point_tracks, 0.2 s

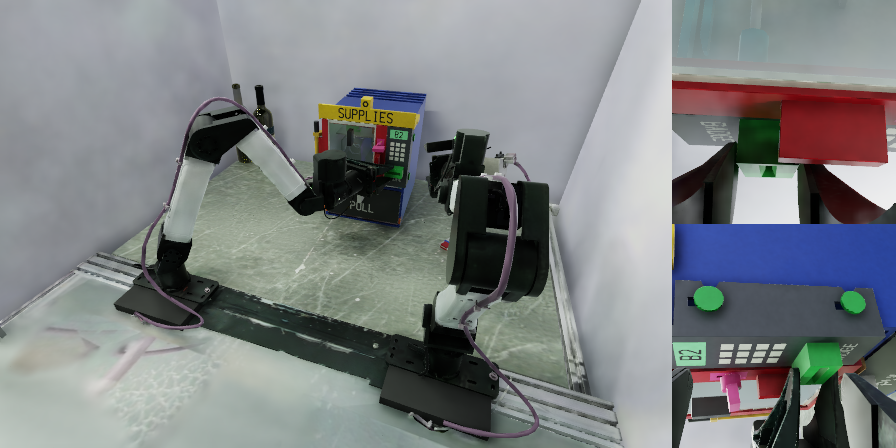R 226 -145 854, 11 -42 90, 17 90 40, 70. L 132 -135 950, 65 -43 63, -3 -84 -54, 26. Camera 627, 0 -82 -58
0: (439.8, 177.9, 0.745)
1: (431.1, 143.5, 0.836)
2: (433.5, 180.4, 0.871)
10: (358.6, 189.4, 0.875)
11: (387.0, 164.2, 0.937)
12: (386.1, 180.4, 0.963)

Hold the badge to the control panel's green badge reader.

0: (439.8, 177.9, 0.745)
1: (431.1, 143.4, 0.836)
2: (433.5, 180.4, 0.871)
10: (358.8, 194.1, 0.885)
11: (386.5, 173.7, 0.956)
12: (386.1, 180.7, 0.967)
